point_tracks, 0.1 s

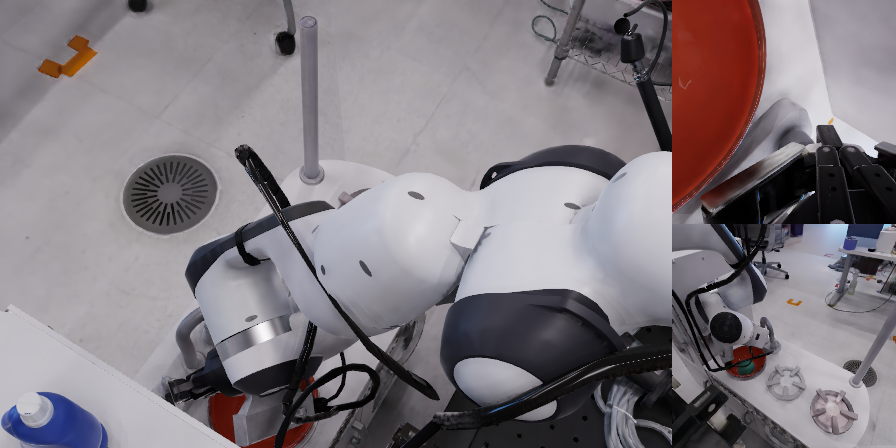R -226 245 1058, -71 44 54, -58 5 -81, 0. Camera 1088, 0 -51 -86
0: (229.1, 369.8, 0.993)
1: (179.8, 397.2, 1.067)
2: (169.0, 400.6, 1.050)

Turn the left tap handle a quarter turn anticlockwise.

0: (239.1, 362.2, 0.990)
1: (188.1, 390.7, 1.062)
2: (177.6, 394.1, 1.046)
